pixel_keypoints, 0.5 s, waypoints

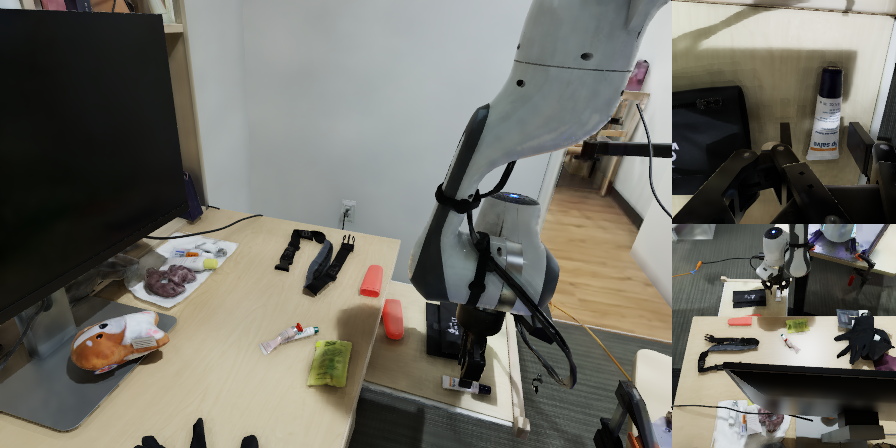R 233 266 738, -5 89 46, -25 43 -87, 46. Camera 526, 5 -89 -46

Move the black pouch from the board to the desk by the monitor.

R650563498624631493647662505
